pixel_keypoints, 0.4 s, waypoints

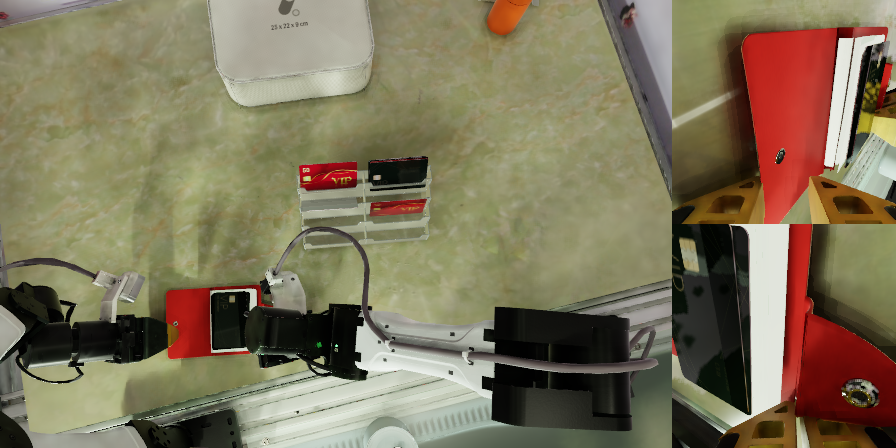R -110 183 777, -56 24 79, 81 -5 59, 0. L -261 172 770, 75 6 66, 66 -15 -73, 21. Camera 808, 0 -17 -99

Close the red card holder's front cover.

R470665504427676504438671504 L249681491339671478330670486
